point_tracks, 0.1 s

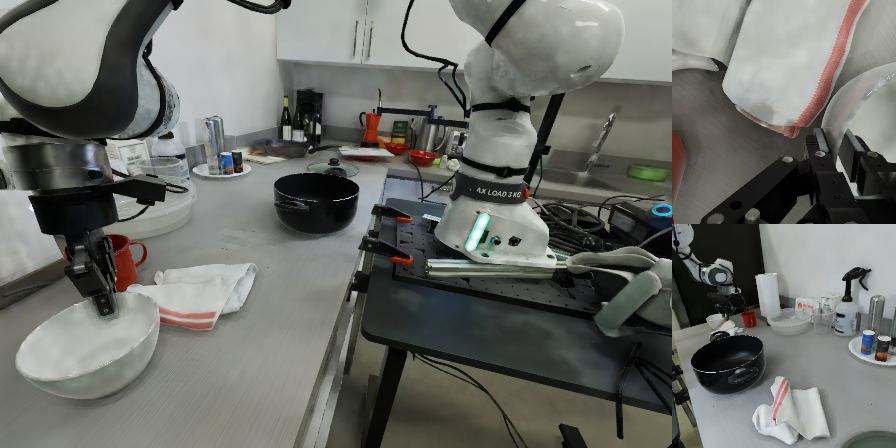R -319 115 378, 6 96 27, 52 20 -83, 16. Camera 355, 7 -89 -45
0: (81.5, 223.7, 0.346)
1: (110.6, 300.5, 0.393)
2: (106.0, 311.9, 0.363)

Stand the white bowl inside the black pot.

0: (80.3, 226.7, 0.348)
1: (107.7, 305.0, 0.389)
2: (105.1, 311.6, 0.372)
